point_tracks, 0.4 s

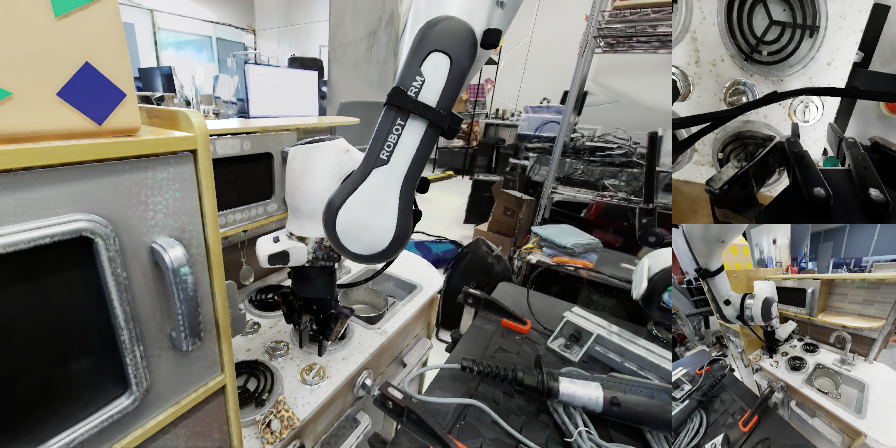R -39 207 564, -3 93 36, 87 20 -44, 32. Camera 539, 3 -93 -36
0: (314.1, 283.7, 0.521)
1: (301.0, 338.7, 0.575)
2: (326.4, 349.6, 0.553)

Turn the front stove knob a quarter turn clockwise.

0: (314.7, 300.1, 0.533)
1: (301.6, 352.5, 0.587)
2: (326.8, 363.6, 0.565)
